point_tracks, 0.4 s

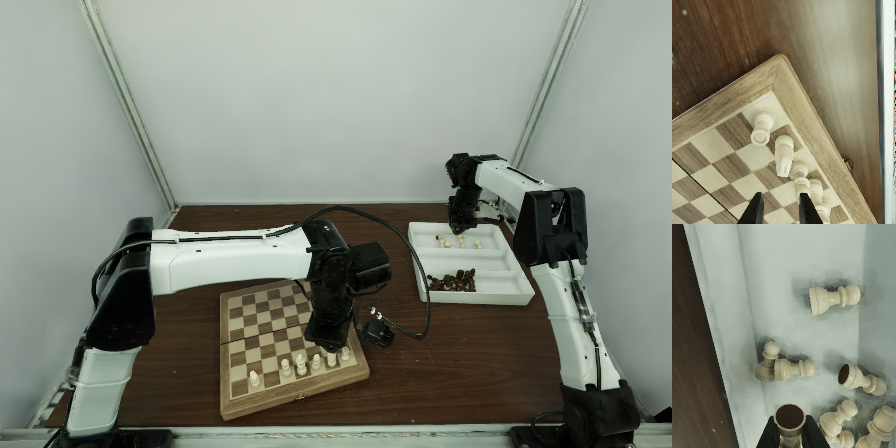R 355 15 935, 12 60 79, -12 80 -59, 15. L -6 226 604, 4 79 61, -25 60 -76, 22. Camera 656, -1 -78 -63
0: (465.4, 202.4, 0.840)
1: (456.4, 224.3, 0.945)
2: (457.6, 234.1, 0.924)
10: (329.5, 302.6, 0.530)
11: (329.7, 352.9, 0.588)
12: (335.4, 333.4, 0.619)

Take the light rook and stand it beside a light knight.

0: (467.1, 195.9, 0.821)
1: (457.2, 219.5, 0.925)
2: (457.7, 225.2, 0.914)
